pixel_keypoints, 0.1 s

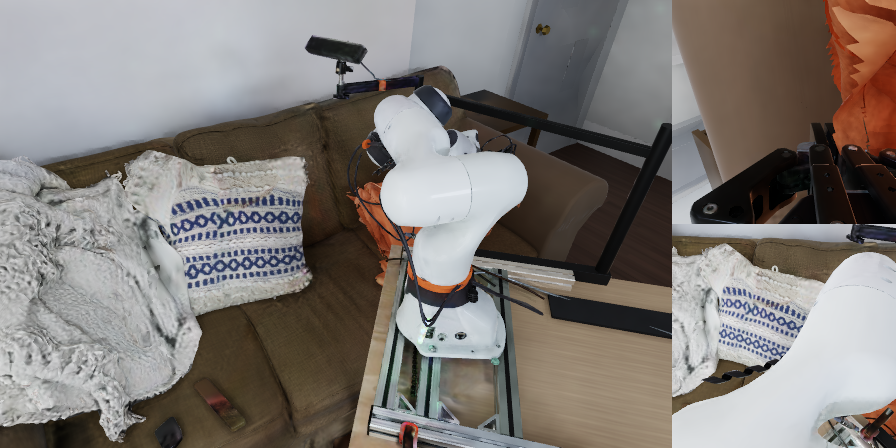R 539 -184 1584, 61 20 77, -60 74 29, 5. Camera 1041, 0 -80 -59

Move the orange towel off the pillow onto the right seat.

R650408510662419511660424509
